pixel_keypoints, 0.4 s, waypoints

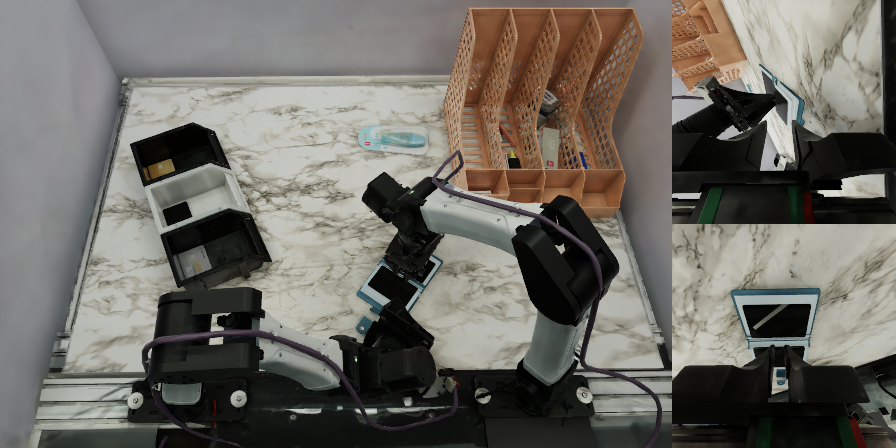R 134 91 1008, 14 35 93, 81 50 -31, 17. L 108 164 940, 48 -33 81, -33 79 51, 40. Camera 955, 0 -49 -87

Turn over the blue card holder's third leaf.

R567546507562567505576579506 L530684501552649499564617502
